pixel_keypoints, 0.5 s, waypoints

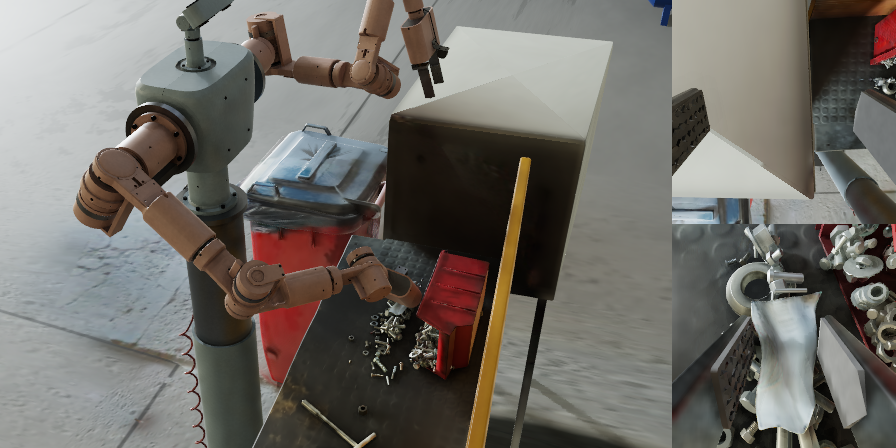R 163 185 1949, 35 36 87, 83 32 -46, 37. L 250 -354 2050, 28 85 44, -34 52 -78, 82. Camera 1296, 0 -83 -56

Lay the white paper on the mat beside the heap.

R548566503554583502573594503 L586228500
